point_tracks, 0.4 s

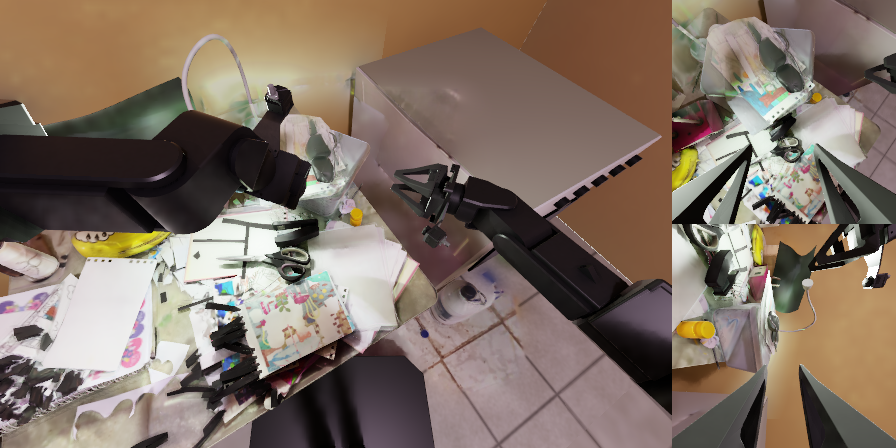R 119 -79 511, -91 -33 25, -4 -52 -85, 35. L -86 -67 433, 18 4 98, 92 35 -19, 69. Base. Camera 564, 1 -50 -86
0: (464.8, 202.0, 0.481)
1: (397.1, 191.2, 0.534)
2: (401.7, 171.8, 0.487)
10: (242.6, 162.0, 0.315)
11: (307.0, 190.7, 0.425)
12: (257.8, 173.0, 0.441)
base: (0.000, 0.000, 0.000)

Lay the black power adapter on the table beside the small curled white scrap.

0: (464.8, 202.1, 0.481)
1: (397.0, 191.1, 0.534)
2: (401.7, 171.8, 0.487)
10: (242.5, 162.1, 0.315)
11: (306.9, 190.7, 0.425)
12: (257.8, 173.0, 0.441)
base: (0.020, -0.001, -0.013)
